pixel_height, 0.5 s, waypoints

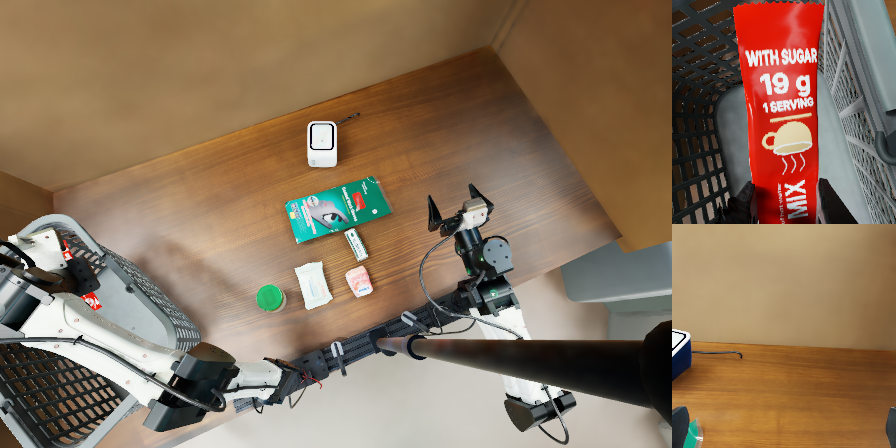R 279 731 321, -24 -2 97, 96 -12 24, 101. L -509 635 100, -45 85 27, 82 27 51, 26. Camera 936, 0 95 32, 100 0 0

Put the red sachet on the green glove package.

R451195205500500500500 L141243328477573510474
